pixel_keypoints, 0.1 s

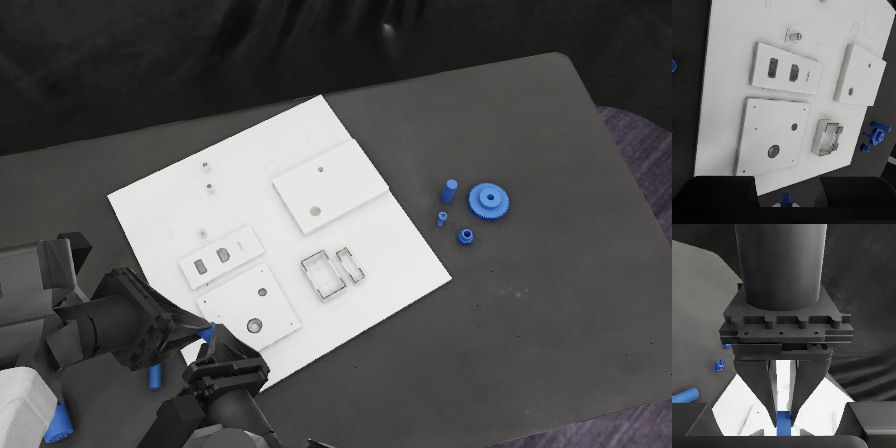R -144 141 672, -58 -64 51, 56 -77 -32, 30. L -163 127 669, 44 -6 90, 56 -76 -33, 9. Camera 780, 1 -42 -91

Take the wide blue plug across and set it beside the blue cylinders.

R433795500372694499391654501 L287701498369649501361667496
